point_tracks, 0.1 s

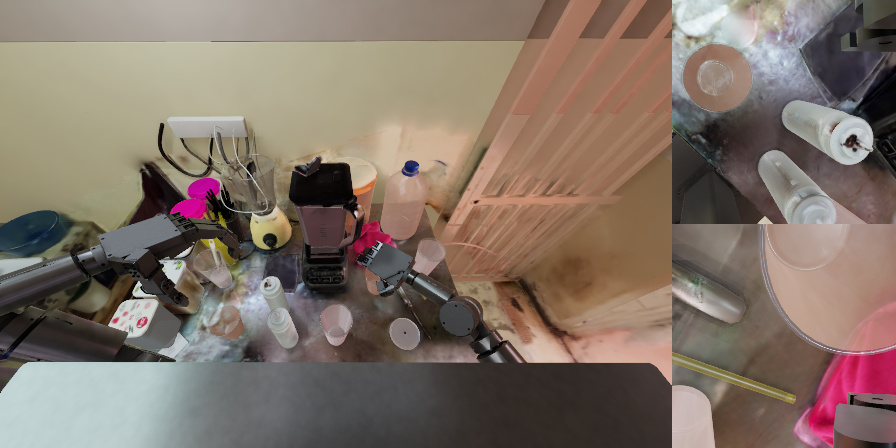R 151 169 768, 17 53 83, 31 77 -56, 79, tips -58 -47 147, -84 -142 146, -53 -149 141, -6 -90 64. L -289 106 485, 23 85 47, 29 -52 80, 115, tips -61 53 145, -88 181 129, -68 210 124, -11 105 32. Base. Head 0 49. Camera 818, 0 -66 -75
0: (380.7, 260.1, 0.668)
1: (375.1, 261.7, 0.795)
2: (387.5, 288.0, 0.740)
3: (-0.058, -0.047, 0.147)
4: (-0.084, -0.142, 0.146)
5: (-0.053, -0.149, 0.141)
6: (-0.006, -0.090, 0.064)
10: (167.2, 225.9, 0.428)
11: (221.9, 253.8, 0.539)
12: (172.5, 298.9, 0.431)
13: (-0.061, 0.053, 0.145)
14: (-0.088, 0.181, 0.129)
15: (-0.068, 0.210, 0.124)
16: (-0.011, 0.105, 0.032)
base: (0.000, 0.000, 0.000)
head: (0.000, 0.850)

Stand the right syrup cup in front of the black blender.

0: (383.1, 263.8, 0.630)
1: (377.4, 266.1, 0.755)
2: (389.7, 291.9, 0.704)
10: (167.2, 225.9, 0.428)
11: (222.3, 253.4, 0.540)
12: (171.8, 299.5, 0.429)
13: (-0.060, 0.054, 0.145)
14: (-0.088, 0.180, 0.129)
